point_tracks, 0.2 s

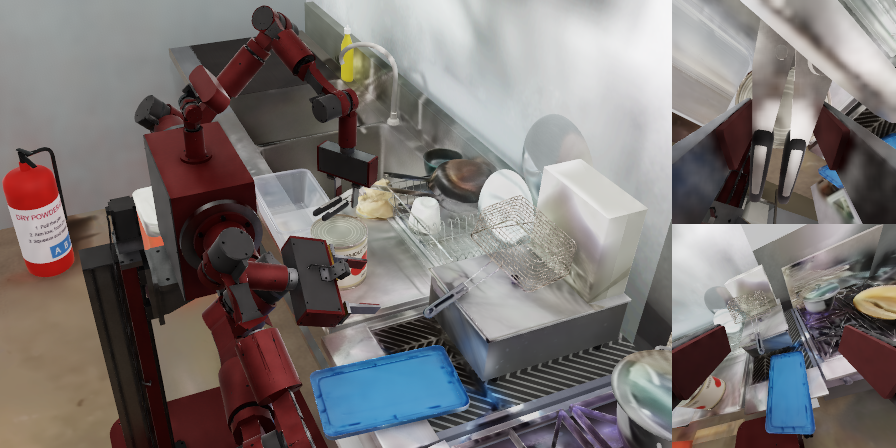R 52 113 1349, 87 12 48, 22 78 -58, 92. L 28 -66 1978, -1 83 56, 83 31 -45, 45. Camera 1291, 0 -83 -56
0: (306.4, 280.5, 1.291)
1: (357.6, 260.9, 1.381)
2: (372.3, 312.0, 1.316)
10: (347.1, 159.8, 1.910)
11: (356.7, 202.8, 1.963)
12: (336.3, 195.6, 1.992)

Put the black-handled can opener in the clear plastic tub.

0: (306.4, 280.4, 1.291)
1: (357.7, 260.8, 1.381)
2: (372.3, 312.0, 1.316)
10: (344.4, 157.4, 1.918)
11: (347.1, 197.7, 1.981)
12: (340.6, 195.6, 1.990)
